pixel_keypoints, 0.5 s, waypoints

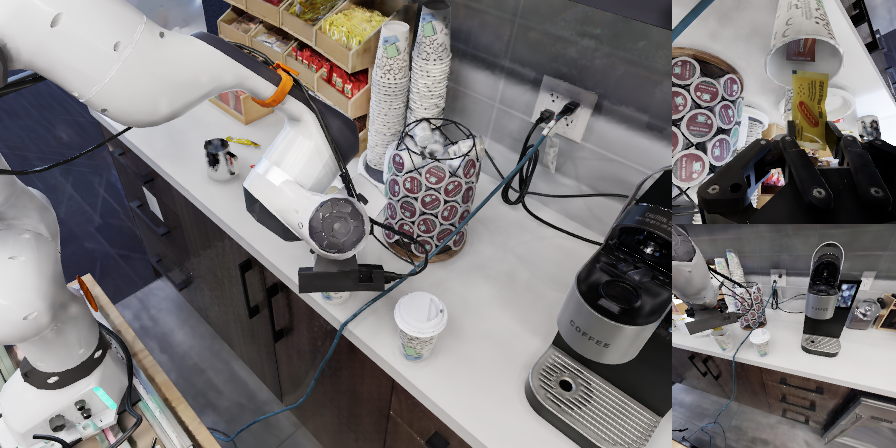R -5 7 969, -2 1 100, -100 1 -2, 35. Camera 863, 0 -72 -69

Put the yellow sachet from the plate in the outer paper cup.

R498552556508548549488549550
